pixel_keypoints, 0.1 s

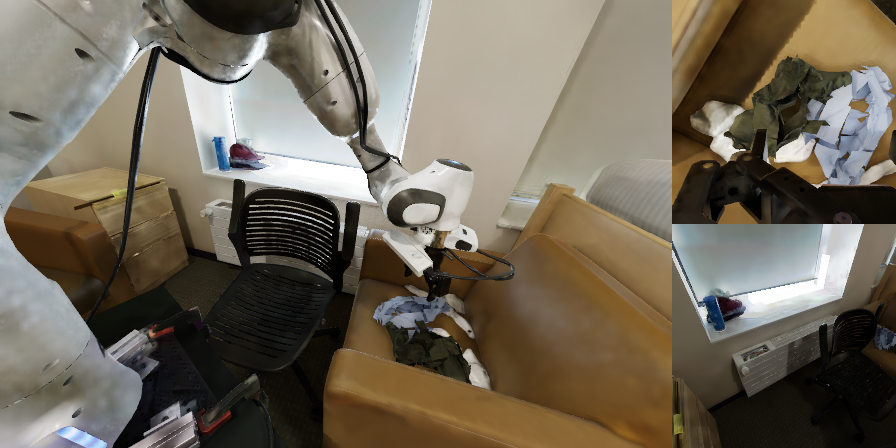R 227 176 610, -1 85 53, -37 -49 79, 88. Camera 458, 7 -87 -48

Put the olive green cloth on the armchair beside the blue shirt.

R588544492593618489565577488
